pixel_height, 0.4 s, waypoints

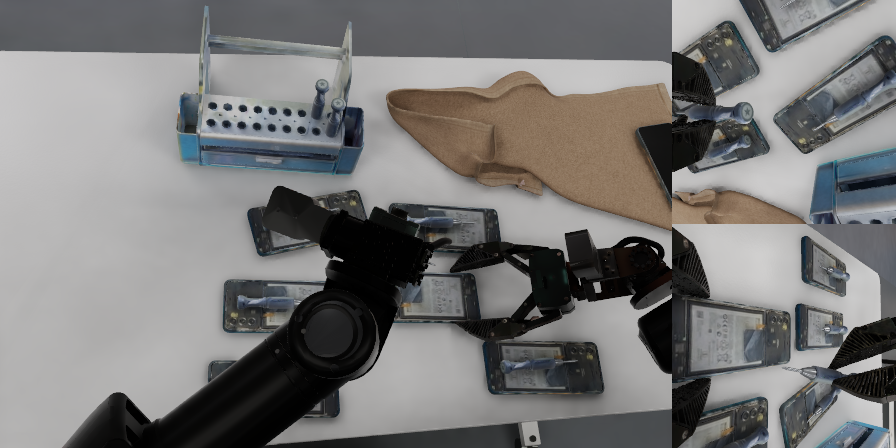R 303 883 280, -85 53 -2, -3 0 100, 74. L 201 795 313, 31 89 35, 30 -44 85, 13. Camera 889, 14 91 39, 99 -15 0

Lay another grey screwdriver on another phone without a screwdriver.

R451297006500500500481 L410274072486489488487
